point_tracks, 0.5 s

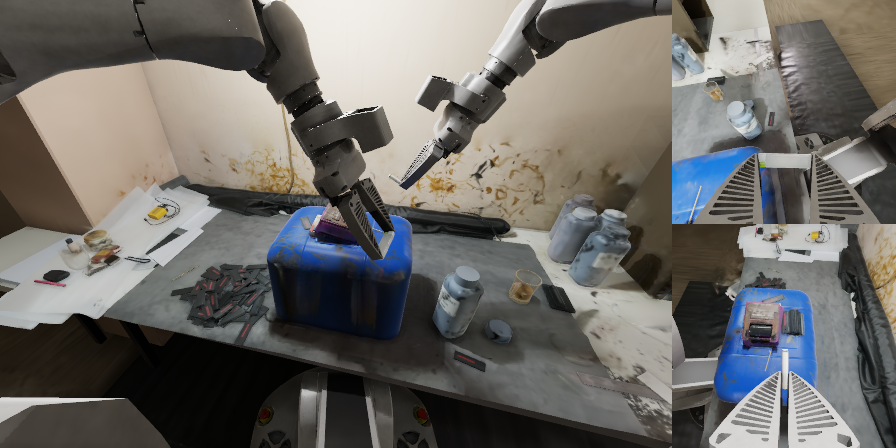R 161 -97 622, -47 66 59, 20 -57 80, 7. L 79 26 475, 49 81 32, -41 53 -74, 68. Base. Camera 615, 0 -84 -54
0: (443.1, 137.8, 0.551)
1: (406.2, 184.6, 0.611)
2: (406.2, 179.3, 0.633)
10: (348.5, 179.7, 0.437)
11: (373.4, 254.3, 0.442)
12: (387.7, 225.4, 0.507)
base: (0.000, 0.000, 0.000)

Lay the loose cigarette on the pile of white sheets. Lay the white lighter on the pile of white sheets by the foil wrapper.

0: (443.0, 137.8, 0.551)
1: (406.3, 184.8, 0.611)
2: (406.2, 179.3, 0.633)
10: (348.5, 179.7, 0.437)
11: (373.6, 253.8, 0.443)
12: (387.4, 225.9, 0.506)
base: (0.005, 0.024, 0.023)
